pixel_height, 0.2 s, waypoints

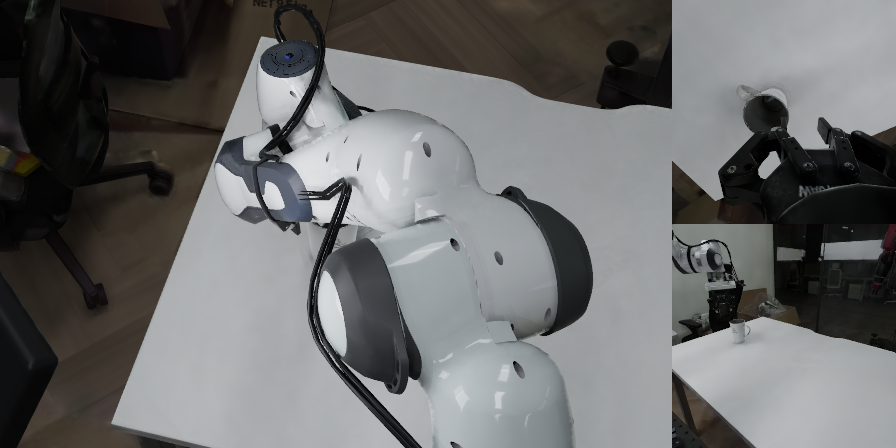R -37 1144 768, 4 100 3, -69 5 -72, 50. Camera 1322, 0 84 55, 100 0 0

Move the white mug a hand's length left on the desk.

R307211180502500499501
